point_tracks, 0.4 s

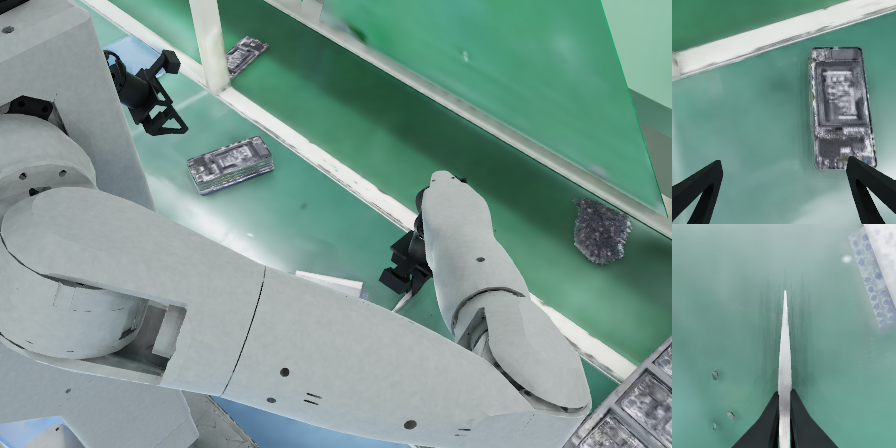R 138 117 1152, -15 74 66, -76 -51 41, 7. L -321 -216 1275, 55 28 79, 45 70 -56, 89. Camera 997, 0 -62 -78
0: (429.3, 240.6, 1.074)
1: (419.3, 293.2, 1.147)
2: (407.1, 284.9, 1.158)
10: (125.6, 88.3, 1.181)
11: (183.0, 132.0, 1.245)
12: (165.9, 98.9, 1.306)

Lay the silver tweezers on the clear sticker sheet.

0: (433.9, 226.8, 1.043)
1: (422.0, 280.2, 1.118)
2: (412.8, 274.0, 1.127)
10: (125.3, 86.7, 1.182)
11: (182.6, 130.9, 1.246)
12: (165.5, 97.8, 1.307)
